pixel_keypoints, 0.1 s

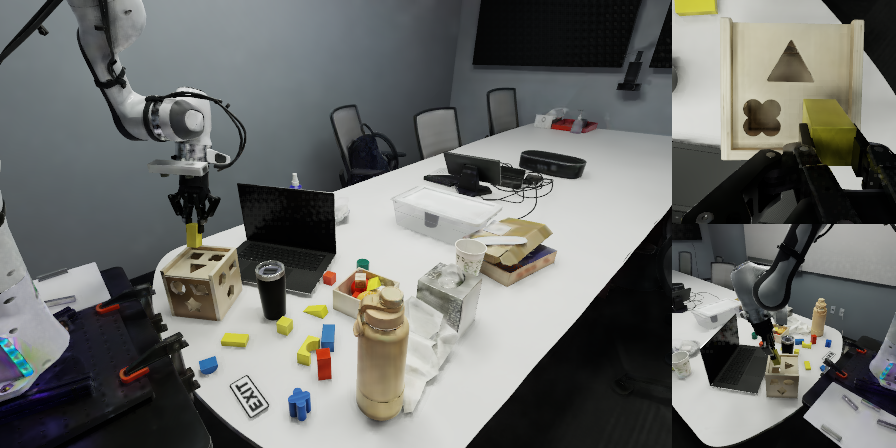R -373 11 951, -5 98 18, -99 -8 15, 29. Camera 629, -2 -90 -44

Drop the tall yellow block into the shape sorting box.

R358440511363508510356507506
